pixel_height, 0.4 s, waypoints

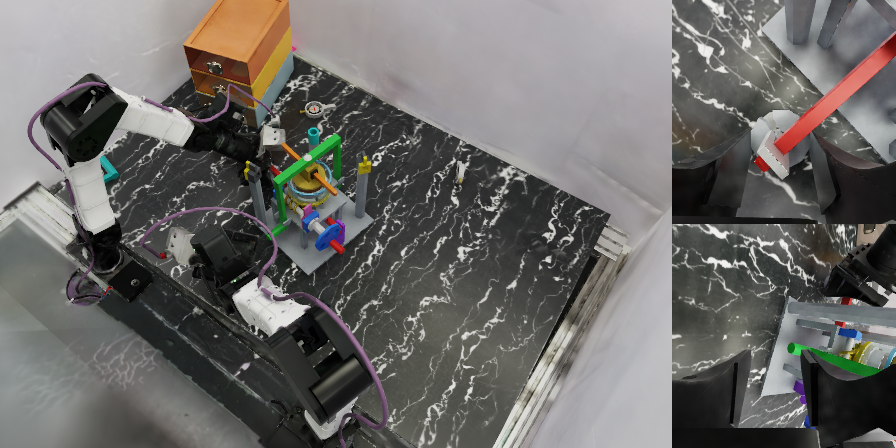R -186 989 555, -28 61 74, 32 -67 67, 50. L -145 1069 800, 76 65 3, 2 3 -100, 54. Camera 1105, 1 85 53, 100 -1 0

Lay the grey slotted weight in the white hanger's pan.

R239248116500500500501 L270175029498499504459
